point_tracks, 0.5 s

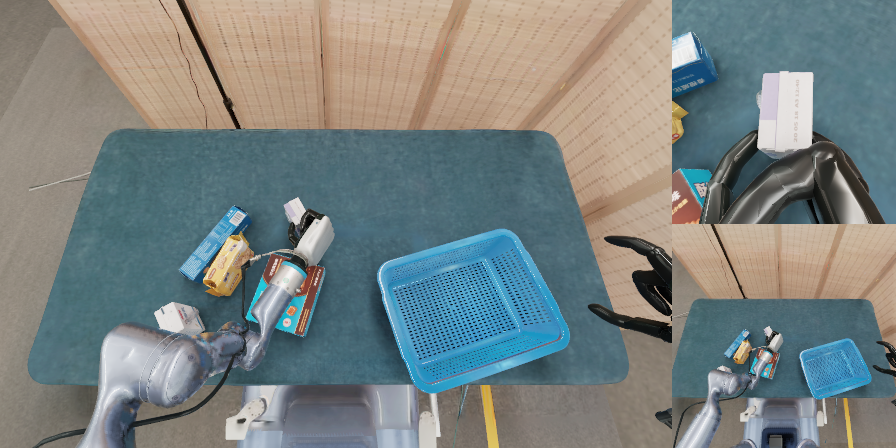R 376 74 402, -65 -20 73, -13 -92 -37, 100, tips -26 71 136, -32 156 134, -34 78 85, -46 79 69, -62 78 62. L -86 -8 708, -42 -25 87, 83 -49 25, 39, tips 21 94 116, 39 128 134, 37 79 83, 48 81 66, 63 82 57. Camera 733, 1 -38 -92
0: (752.1, 313.9, 0.314)
1: (596.6, 312.2, 0.424)
2: (614.7, 238.5, 0.380)
3: (-0.026, 0.071, 0.136)
4: (-0.032, 0.156, 0.134)
5: (-0.034, 0.078, 0.085)
6: (-0.046, 0.079, 0.069)
7: (-0.062, 0.078, 0.062)
10: (318.7, 235.0, 0.604)
11: (311.3, 215.1, 0.716)
12: (290.4, 226.9, 0.701)
13: (0.021, 0.094, 0.116)
14: (0.039, 0.128, 0.134)
15: (0.037, 0.079, 0.083)
16: (0.048, 0.081, 0.066)
17: (0.063, 0.082, 0.057)

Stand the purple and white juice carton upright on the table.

0: (752.0, 314.1, 0.315)
1: (596.6, 312.3, 0.424)
2: (614.7, 238.7, 0.380)
10: (318.6, 236.2, 0.609)
11: (304.4, 219.8, 0.716)
12: (297.4, 223.7, 0.710)
13: (0.021, 0.093, 0.116)
